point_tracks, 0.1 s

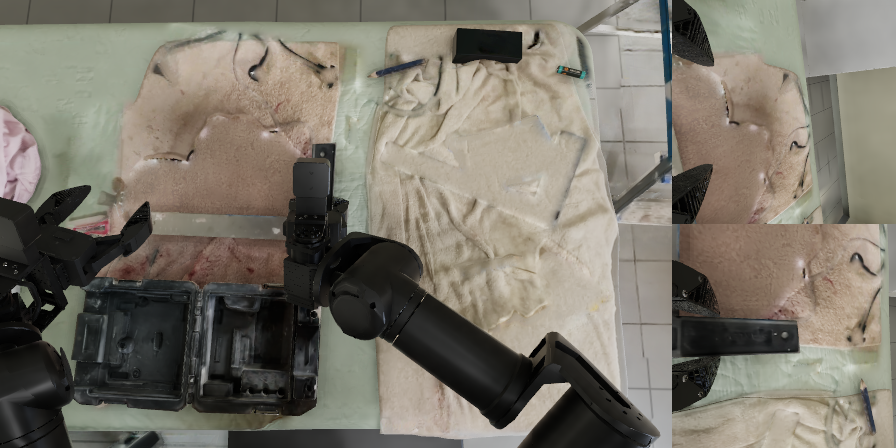R -27 -41 835, 4 -39 92, 100 4 -3, 40. L -329 -49 736, 24 -66 72, 96 25 -9, 92. Camera 853, -2 -17 -98
0: (315.3, 228.4, 0.725)
1: (303.6, 200.1, 0.836)
2: (338.0, 201.4, 0.834)
10: (72.7, 246.1, 0.650)
11: (156.0, 201.4, 0.731)
12: (88.2, 183.3, 0.741)

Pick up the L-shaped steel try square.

0: (328.7, 228.4, 0.715)
1: (325.6, 200.2, 0.825)
2: (337.2, 200.3, 0.825)
